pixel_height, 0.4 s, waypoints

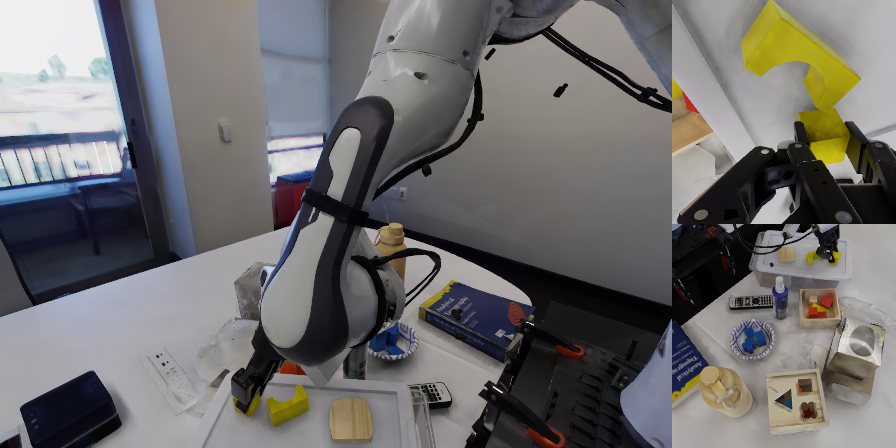R -140 443 388, -39 92 -3, -39 -20 -90, 33. Camera 590, 0 36 93, 100 1 0

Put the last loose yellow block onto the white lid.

R251396148500501500541
